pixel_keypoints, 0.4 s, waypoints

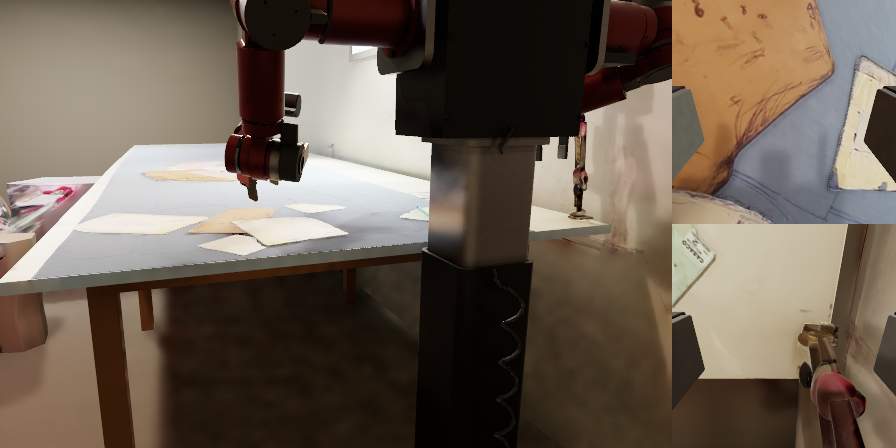R 592 -190 1366, 4 98 20, 93 -11 34, 78. L -205 -103 1396, -3 72 69, 57 -55 60, 78. Camera 273, 0 -98 -21

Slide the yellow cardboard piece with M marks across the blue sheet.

R714331500699399501725396499 L452414551462426557453467573
